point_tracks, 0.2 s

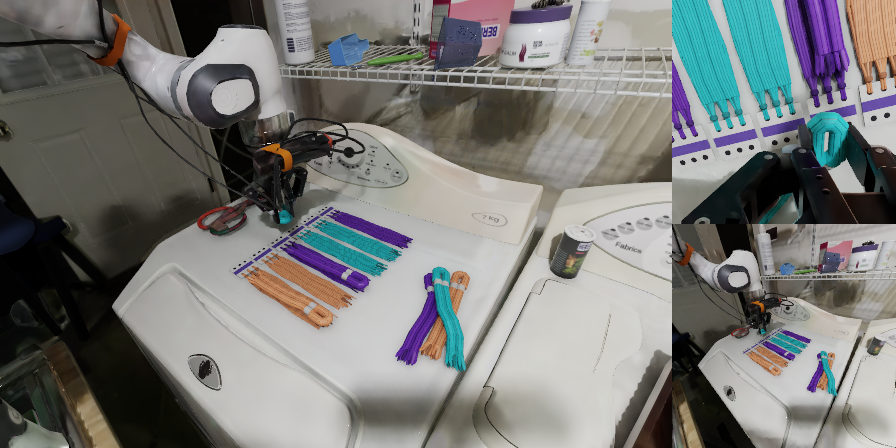R -112 -20 706, 9 81 58, -82 39 -42, 30. Camera 446, -8 -82 -57
0: (272.0, 162.7, 0.637)
1: (293.6, 210.2, 0.717)
2: (272.7, 219.0, 0.696)

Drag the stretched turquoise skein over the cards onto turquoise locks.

0: (303.2, 167.5, 0.622)
1: (314.4, 218.3, 0.696)
2: (307.5, 222.8, 0.684)
